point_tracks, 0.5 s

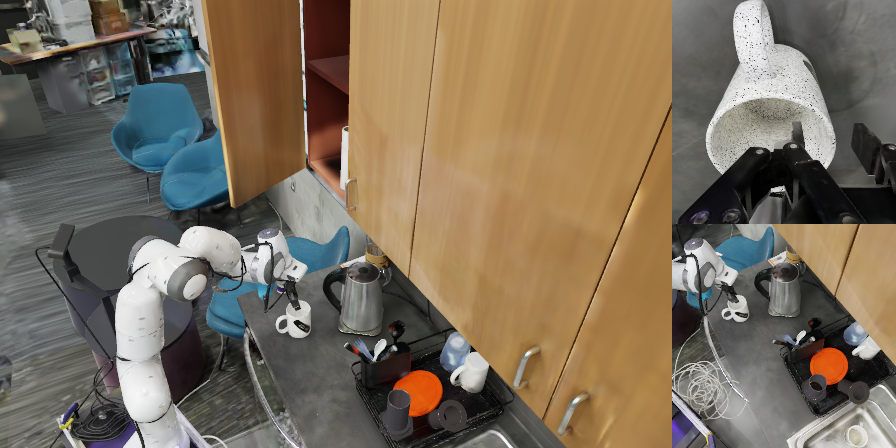R -145 289 1768, 20 77 61, -26 -55 79, 43. Camera 1341, 0 -82 -57
0: (287.3, 280.4, 1.695)
1: (297.8, 309.5, 1.743)
2: (294.3, 297.7, 1.793)

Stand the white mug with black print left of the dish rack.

0: (287.3, 280.4, 1.695)
1: (296.6, 305.5, 1.760)
2: (295.4, 301.5, 1.777)
